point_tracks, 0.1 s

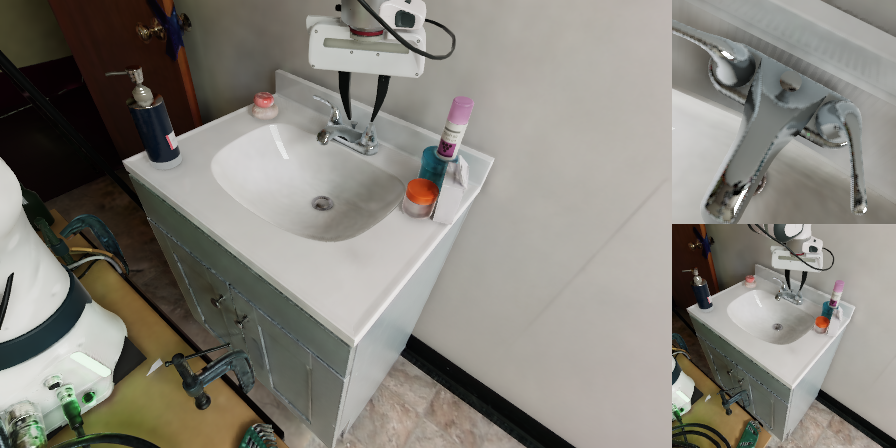R 52 -220 671, 0 65 76, 98 15 -14, 39. Camera 453, 5 -70 -72
0: (366.5, 48.9, 0.580)
1: (347.8, 110.7, 0.675)
2: (377.7, 113.9, 0.667)

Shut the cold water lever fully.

0: (371.9, 65.5, 0.610)
1: (354.9, 122.6, 0.706)
2: (383.9, 124.7, 0.698)
